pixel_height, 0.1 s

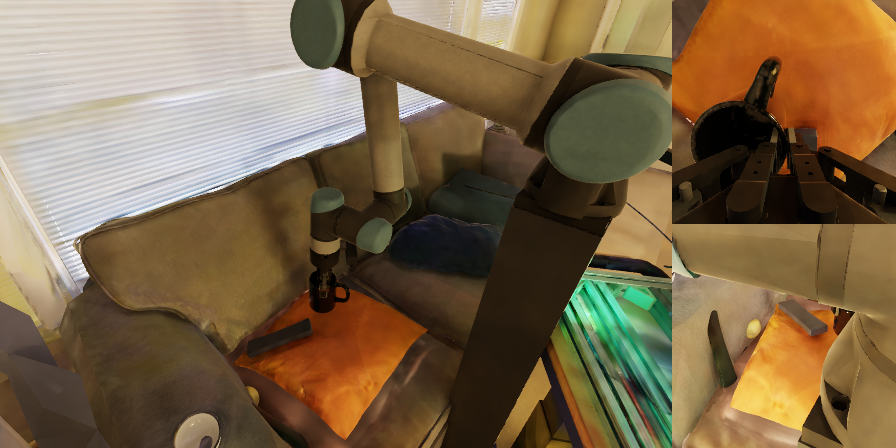R -35 662 683, -5 100 2, 5 2 -100, 6. Camera 907, 0 55 84, 100 0 0

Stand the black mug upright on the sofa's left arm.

R323285263500500500494
